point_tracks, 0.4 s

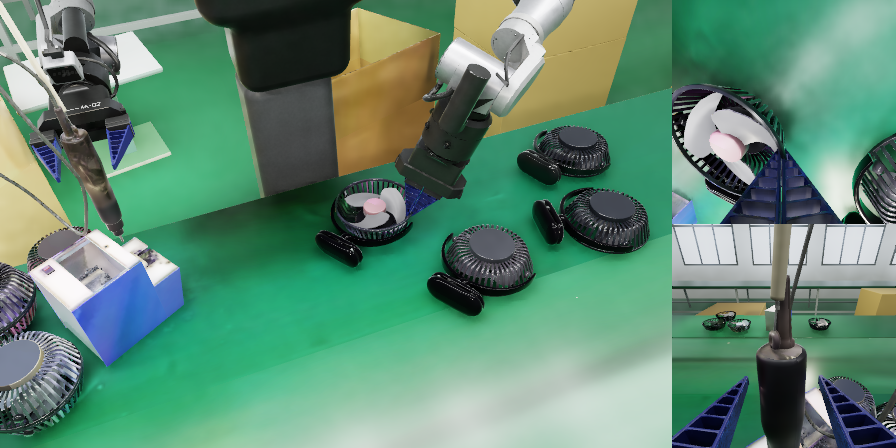R -343 -76 735, 33 69 -65, -94 26 -21, 72. L 135 -23 969, -25 64 73, 88 46 -10, 4. Camera 700, -6 -73 -68
0: (82.9, 119.2, 0.813)
1: (120.1, 160.4, 0.745)
2: (50.0, 176.2, 0.725)
10: (436.8, 163.1, 0.882)
11: (416.7, 214.1, 0.968)
12: (405.0, 208.1, 0.970)

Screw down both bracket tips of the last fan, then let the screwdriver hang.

0: (83.0, 119.1, 0.813)
1: (120.5, 160.2, 0.745)
2: (49.9, 176.2, 0.726)
10: (436.9, 163.4, 0.882)
11: (421.2, 216.5, 0.968)
12: (400.7, 206.0, 0.972)
